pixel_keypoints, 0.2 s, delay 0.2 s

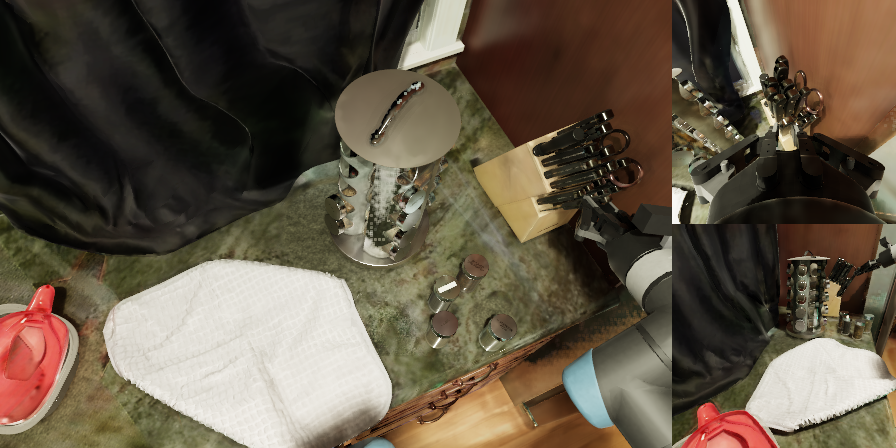R 380 -22 775, -4 -53 85, 99 11 11, 20. Camera 939, 0 -46 -89

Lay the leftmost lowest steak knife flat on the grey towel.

R857580361782519393796516391
